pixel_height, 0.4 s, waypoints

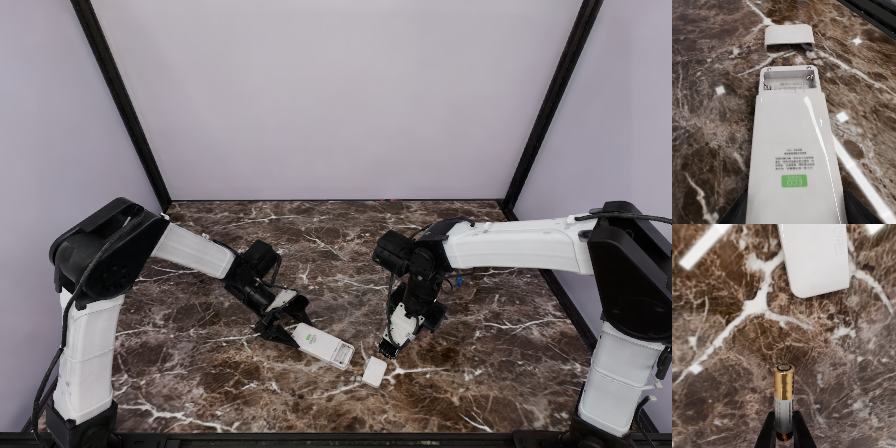R 149 619 385, -5 100 -2, -78 -2 63, 9. L -80 659 404, 75 55 -37, -44 0 -90, 54. Camera 678, 0 65 76, 100 0 0

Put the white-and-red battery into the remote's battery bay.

R349329075519478500491 L301333019500500500488
